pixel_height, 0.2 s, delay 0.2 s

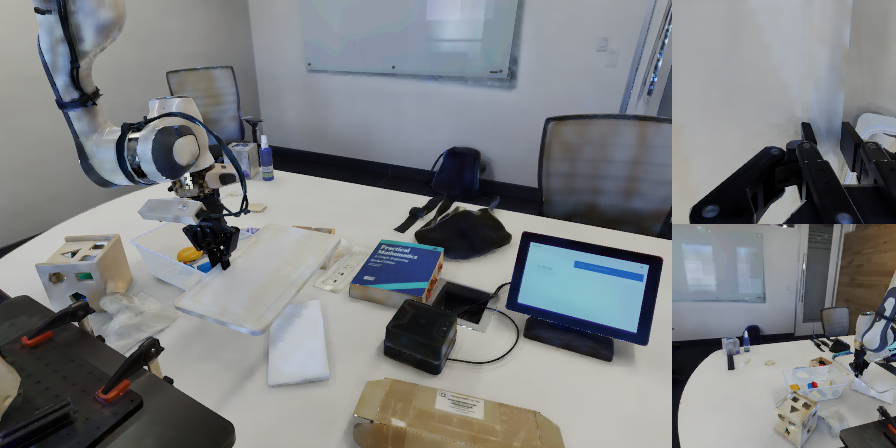R -260 472 756, 11 99 -3, -89 12 43, 25. Camera 642, -1 45 89, 100 3 0

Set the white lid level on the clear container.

R202251192498459500475
